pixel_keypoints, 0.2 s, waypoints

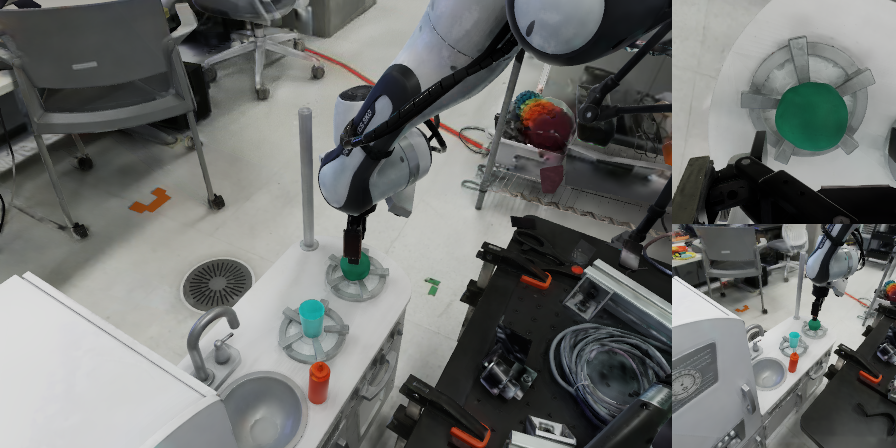R 44 46 982, 2 73 68, -19 67 -71, 88. Camera 808, 0 -73 -68

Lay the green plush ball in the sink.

R521464504523505504515560504
